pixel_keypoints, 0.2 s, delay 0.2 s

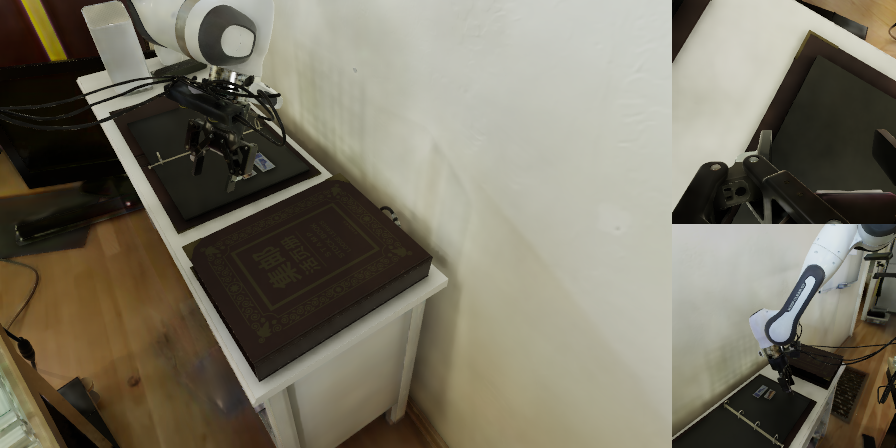R -240 -83 847, -30 87 39, -87 -42 25, 76. Camera 570, -3 -72 -69

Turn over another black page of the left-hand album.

R392365511399465511361438509
